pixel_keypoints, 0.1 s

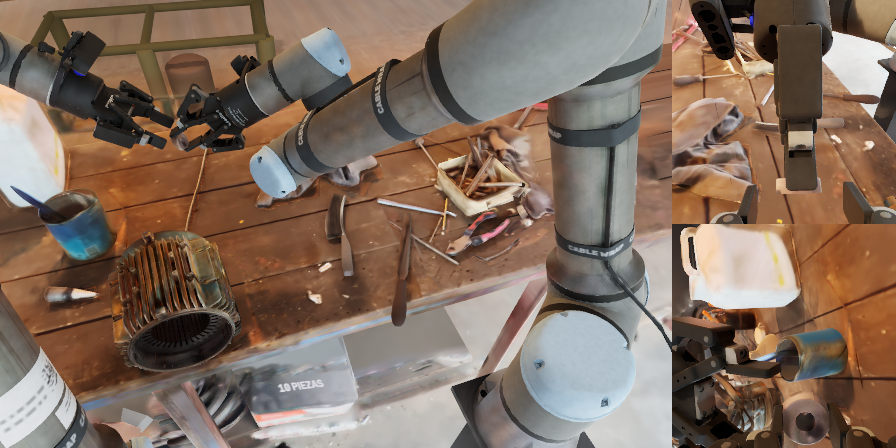R -274 -153 772, -87 37 34, 50 57 65, 34. L -303 -162 762, 82 36 45, 4 74 -67, 61. Camera 715, 0 -67 -74

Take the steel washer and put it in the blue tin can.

R401327500345367514353379487 L272324513338391515346353509
